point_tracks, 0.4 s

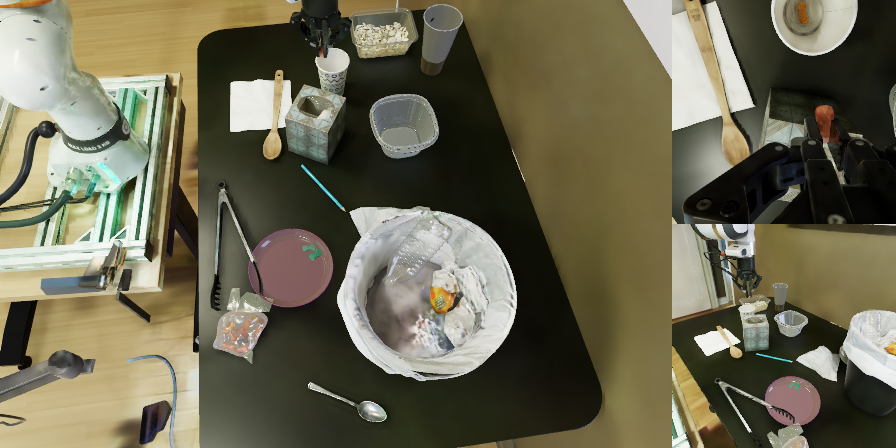R -31 -393 1068, 1 46 89, 98 19 -11, 14. Camera 994, 0 -45 -89
0: (320.1, 4.0, 0.962)
1: (314.9, 49.3, 1.070)
2: (329.4, 51.5, 1.066)

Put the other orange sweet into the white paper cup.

0: (331.5, 10.4, 1.064)
1: (328.1, 51.5, 1.171)
2: (336.2, 52.4, 1.170)
